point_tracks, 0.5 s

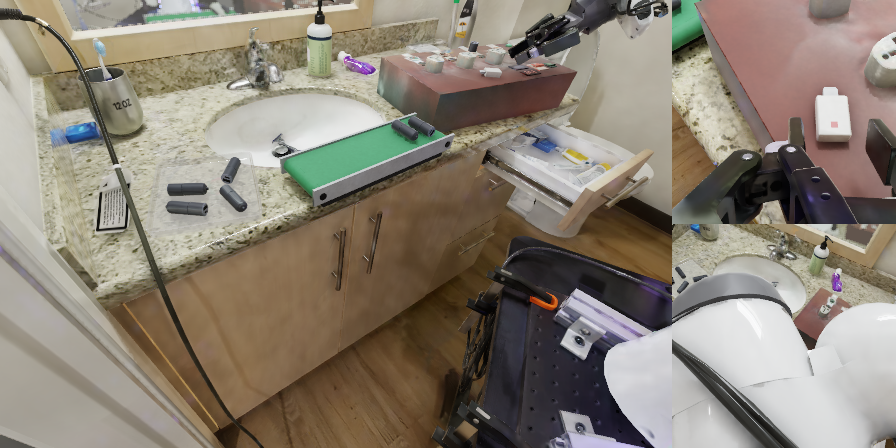R 391 -364 699, -80 39 46, 8 -69 72, 41. Camera 354, 4 -71 -70
0: (582.2, 16.1, 0.644)
1: (522.9, 59.0, 0.677)
2: (513.7, 50.0, 0.721)

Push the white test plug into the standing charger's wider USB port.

0: (564.5, 26.5, 0.662)
1: (507.6, 68.4, 0.697)
2: (499.7, 58.9, 0.741)
